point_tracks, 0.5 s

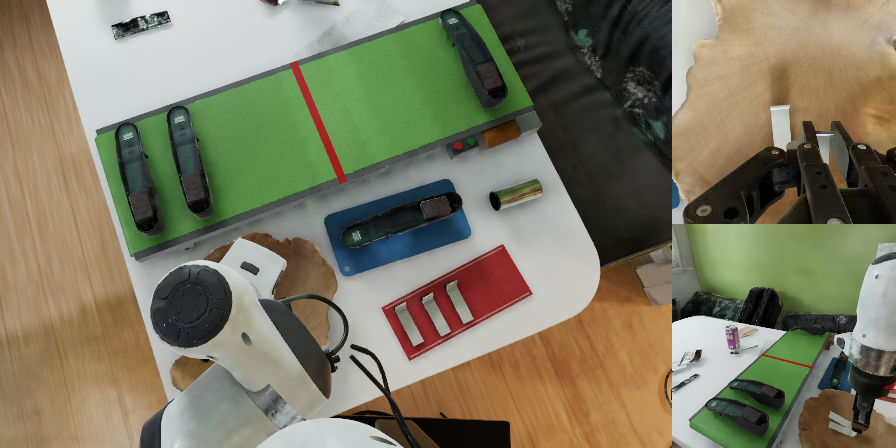R -123 147 748, -1 24 97, -95 30 -9, 18. Camera 854, 1 -24 -97
0: (237.5, 320.0, 0.632)
1: (264.3, 320.9, 0.750)
2: (239.3, 329.2, 0.747)

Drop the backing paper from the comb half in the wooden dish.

0: (239.0, 321.3, 0.661)
1: (259.1, 323.5, 0.778)
2: (246.6, 328.5, 0.777)
